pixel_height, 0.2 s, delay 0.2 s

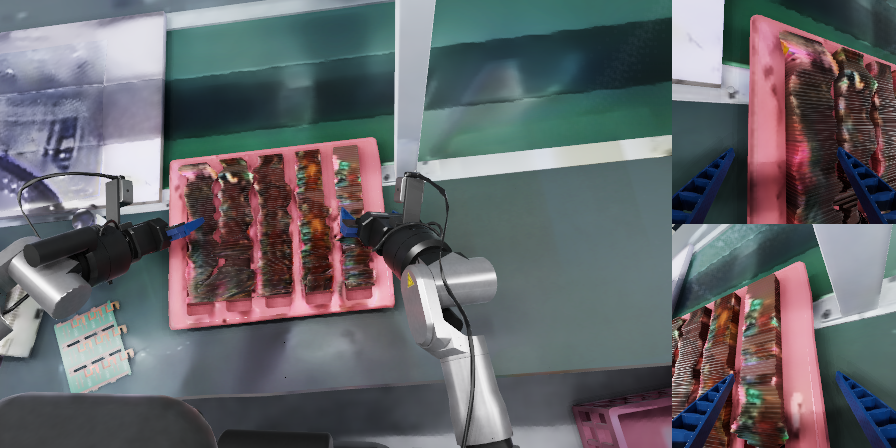R -25 937 311, -40 67 63, 88 46 6, 101. L -387 935 295, 36 78 51, 89 -46 6, 101. Camera 987, -9 95 30, 100 9 0

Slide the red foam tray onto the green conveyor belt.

R371227052502501500500 L179242051507496501500
